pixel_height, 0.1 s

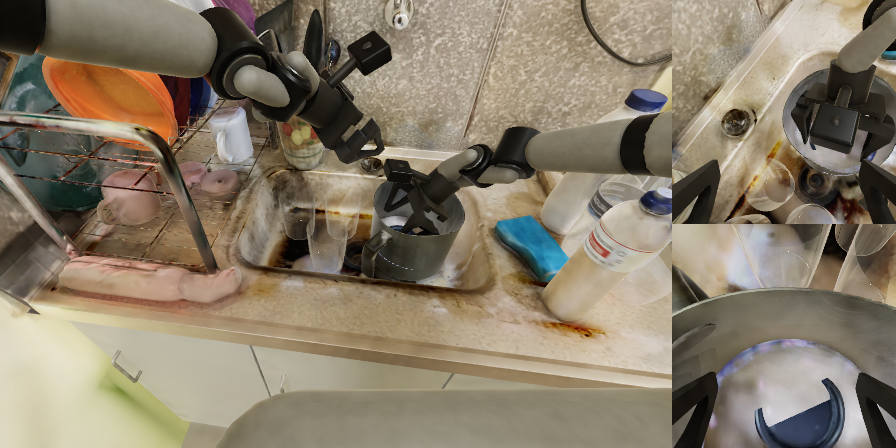R 123 467 461, -62 78 -9, -11 3 99, 89. L 46 270 470, 64 63 45, 44 18 -88, 89. Base. Camera 462, 1 72 70, 100 -1 0

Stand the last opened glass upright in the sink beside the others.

R409178099499499516501 L363130192500500500501 B500500500
